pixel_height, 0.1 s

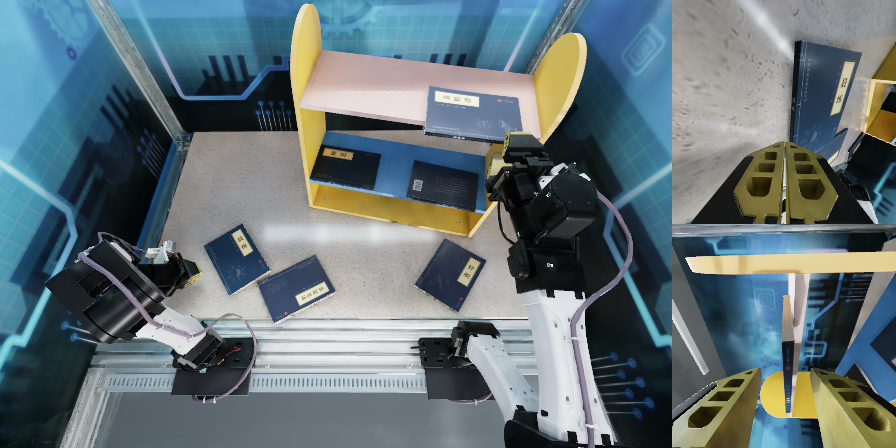R 311 434 417, -1 -1 100, 0 100 1, 46. L -381 808 312, 51 79 34, 65 -61 45, 0. Camera 849, 0 86 50, 100 1 0

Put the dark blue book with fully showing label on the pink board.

R501158408495501501501
